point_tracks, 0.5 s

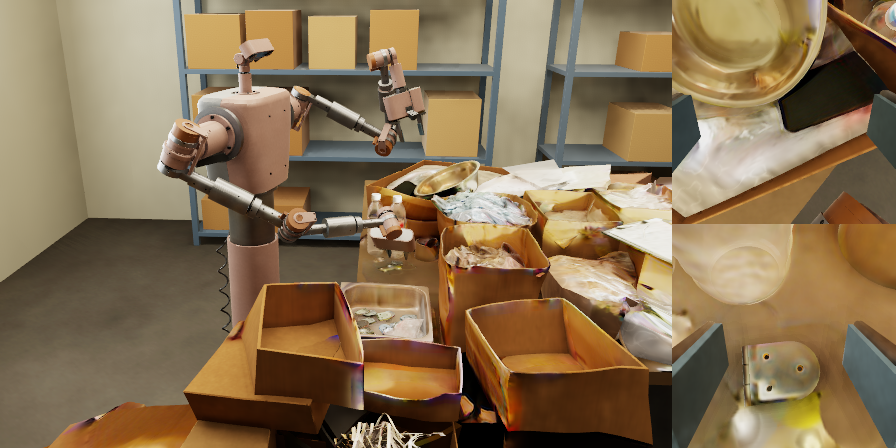R 219 108 2130, 23 49 84, 94 11 -32, 53. L 275 -322 2188, 27 93 26, -87 35 -35, 78. Camera 868, 0 -94 -34
0: (393.0, 238.6, 2.029)
1: (388.0, 253.3, 2.142)
2: (408.2, 256.0, 2.119)
10: (403.9, 102.8, 2.157)
11: (400.4, 139.2, 2.171)
12: (422.8, 131.2, 2.205)

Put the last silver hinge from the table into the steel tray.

0: (392.8, 244.4, 2.038)
1: (393.4, 259.5, 2.144)
2: (402.4, 260.7, 2.133)
10: (403.9, 102.8, 2.157)
11: (400.5, 139.2, 2.171)
12: (422.8, 131.3, 2.205)
